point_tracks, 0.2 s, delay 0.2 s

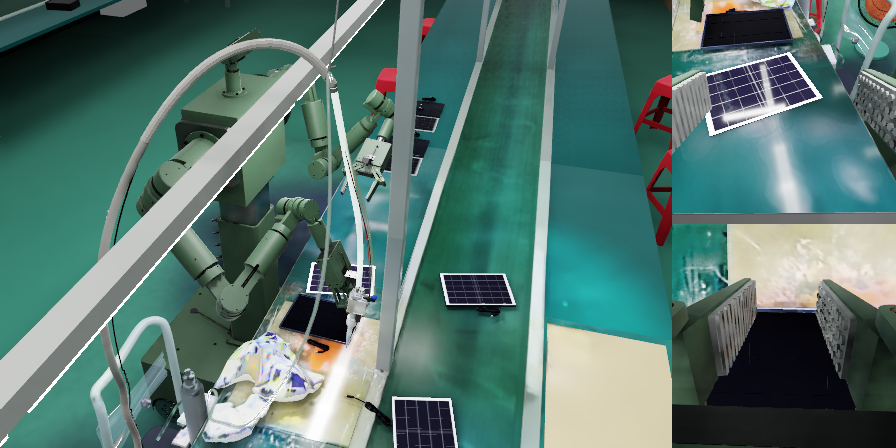R 58 248 1788, 37 83 41, -33 53 -78, 37. L 60 -88 2058, -41 84 -36, -88 -27 39, 83. Camera 1277, 0 -83 -56
0: (340.8, 278.2, 1.739)
1: (359.6, 305.8, 1.811)
2: (353.4, 318.8, 1.766)
10: (369.1, 166.8, 2.102)
11: (340.4, 192.8, 2.078)
12: (369.0, 200.8, 2.039)

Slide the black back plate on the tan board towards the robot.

0: (347.9, 289.5, 1.751)
1: (364.5, 316.4, 1.827)
2: (358.1, 330.2, 1.780)
10: (369.1, 166.8, 2.102)
11: (340.2, 192.7, 2.079)
12: (369.3, 200.9, 2.038)
